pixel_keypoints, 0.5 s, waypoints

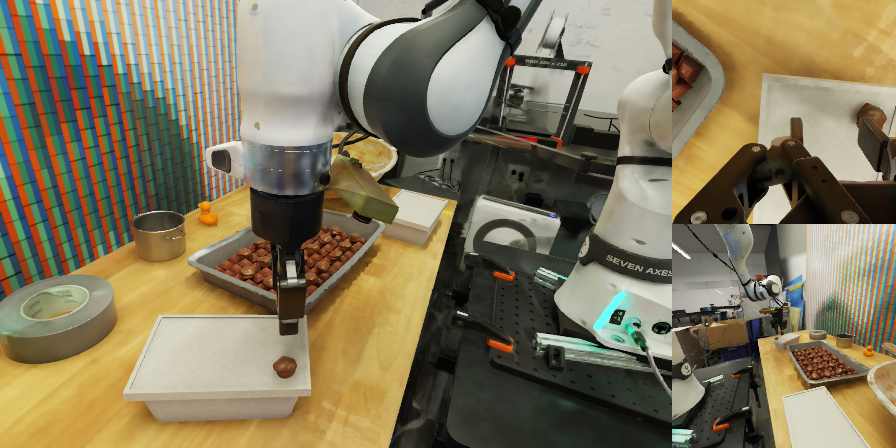R -59 107 462, -6 89 45, 20 45 -87, 42. Camera 414, 9 -90 -43

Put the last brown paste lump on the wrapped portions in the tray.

R454527441446640442453691444
